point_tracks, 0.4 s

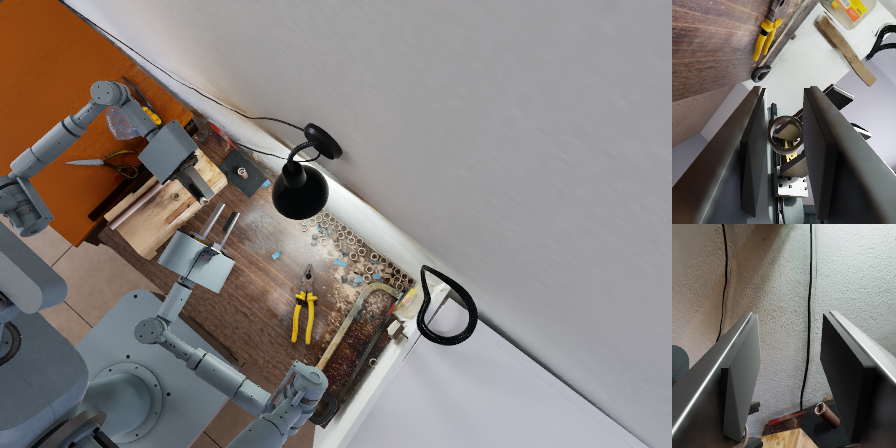R -257 -26 1191, 46 -87 19, 69 48 54, 33. L -319 -69 1233, 62 77 15, 67 -42 -61, 19. Camera 1382, 2 -21 -98
0: (200.5, 257.7, 1.169)
1: (217.5, 207.2, 1.177)
2: (235.7, 218.4, 1.206)
10: (171.6, 156.7, 1.215)
11: (208.8, 191.9, 1.221)
12: (200.7, 199.1, 1.245)

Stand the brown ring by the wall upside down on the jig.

0: (208.6, 251.6, 1.165)
1: (225.0, 201.4, 1.187)
2: (243.3, 213.4, 1.211)
10: (171.1, 152.0, 1.212)
11: (206.6, 189.6, 1.225)
12: (200.9, 193.8, 1.250)
